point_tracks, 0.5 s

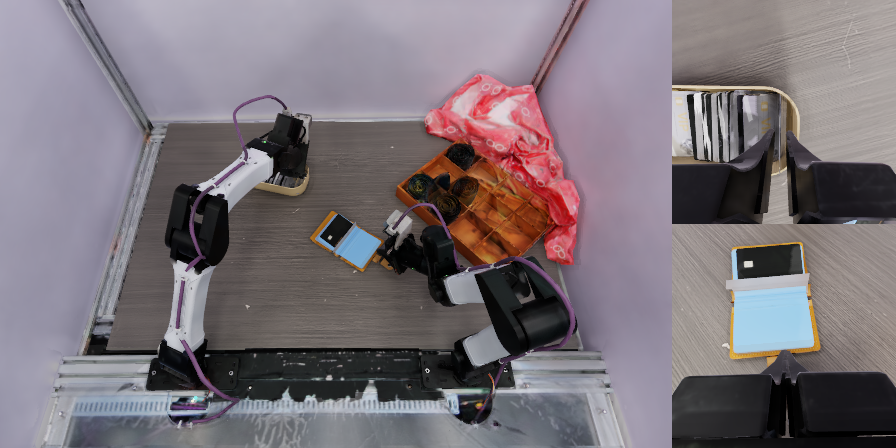R 112 66 1027, -71 -30 64, 63 -68 38, 0. L -101 -146 1121, 19 -14 97, 97 19 -16, 13. Camera 966, -2 -49 -87
0: (420.8, 267.7, 0.951)
1: (378.2, 252.9, 1.024)
2: (382.9, 247.3, 1.031)
10: (285.4, 171.3, 1.004)
11: (304.7, 171.7, 1.118)
12: (293.4, 169.7, 1.124)

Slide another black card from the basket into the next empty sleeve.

10: (285.5, 173.3, 1.013)
11: (304.7, 173.0, 1.127)
12: (293.5, 171.1, 1.133)
